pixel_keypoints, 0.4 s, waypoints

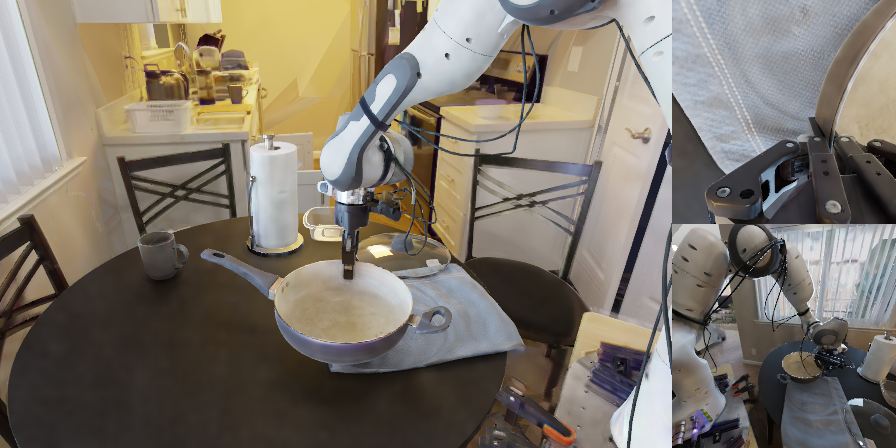R 28 109 961, -4 95 31, -10 31 -95, 5. Camera 600, -1 -91 -42

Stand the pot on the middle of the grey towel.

R513495523514569513517573521
